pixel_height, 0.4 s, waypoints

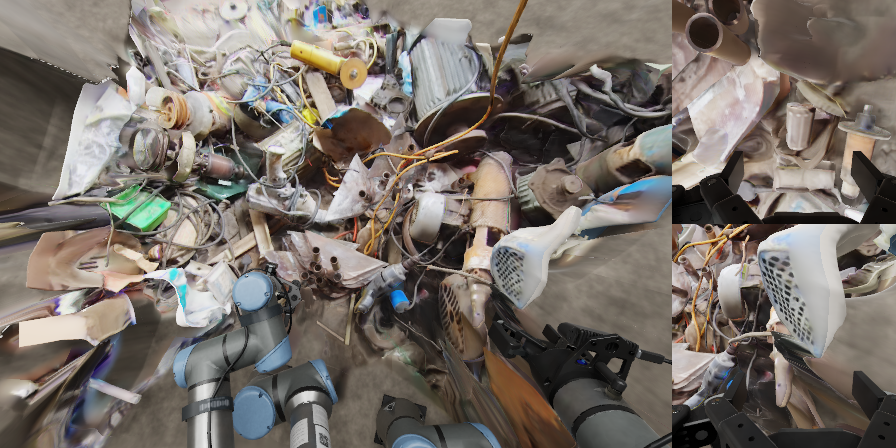R 343 572 -62, 12 87 48, 97 0 -24, 87. L -207 885 -3, -12 99 1, -23 -2 -97, 88. Camera 1009, -1 98 22, 100 1 0

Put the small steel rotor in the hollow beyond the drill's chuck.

L269292113497509502500
